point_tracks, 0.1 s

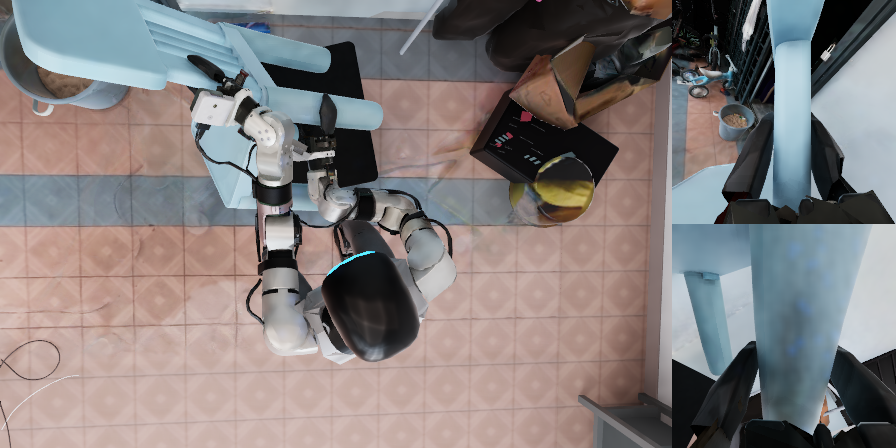R -42 -236 898, -9 -98 -18, 59 9 -80, 64. L -234 -253 751, -79 -62 6, 51 -70 -51, 26. Camera 1801, 9 5 -99
0: (320.9, 165.8, 0.920)
1: (303.8, 107.9, 0.932)
2: (327.2, 103.0, 0.865)
10: (251.1, 115.5, 0.744)
11: (200.3, 60.0, 0.739)
12: (190.7, 84.0, 0.763)

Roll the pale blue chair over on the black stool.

0: (329.6, 159.2, 0.901)
1: (314.5, 99.9, 0.899)
2: (323.9, 96.2, 0.860)
10: (243.7, 113.3, 0.747)
11: (191.9, 70.2, 0.763)
12: (189.7, 80.8, 0.775)
